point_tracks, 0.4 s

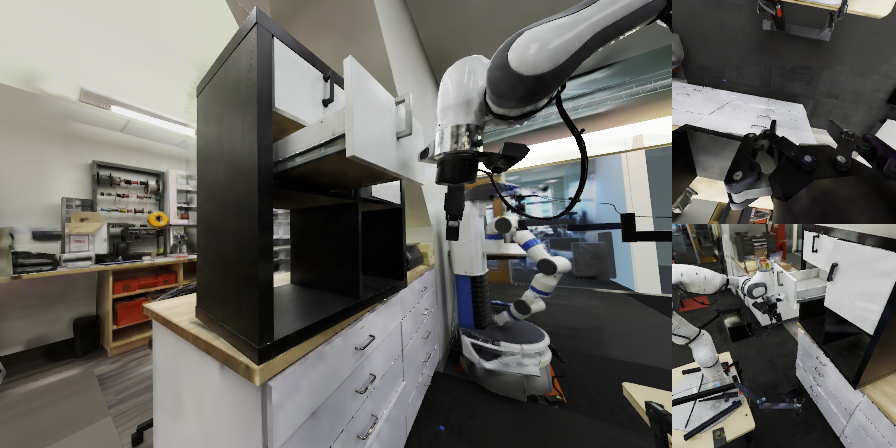R 241 31 447, -3 100 6, -46 4 -89, 88. Camera 265, -5 -100 5
0: (455.3, 180.8, 0.439)
1: (450.9, 236.4, 0.495)
2: (452.0, 241.8, 0.399)

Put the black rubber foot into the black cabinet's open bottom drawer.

0: (489.5, 191.7, 0.435)
1: (488.1, 246.0, 0.487)
2: (495.6, 255.2, 0.393)
